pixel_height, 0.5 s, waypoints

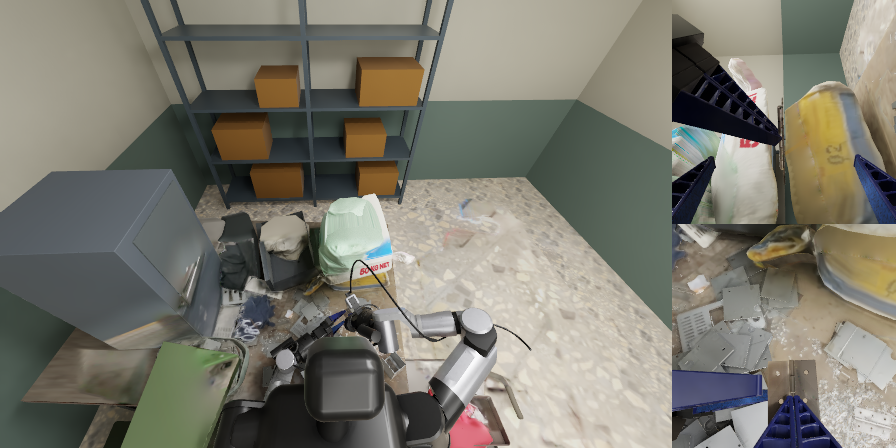R 66 1037 460, -38 74 55, 82 0 57, 3. L 40 1050 454, 81 1 58, -1 100 0, 103. Camera 1253, 1 72 69, 100 -1 0

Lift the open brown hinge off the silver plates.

R350315216500500500497 L345318203500501500460
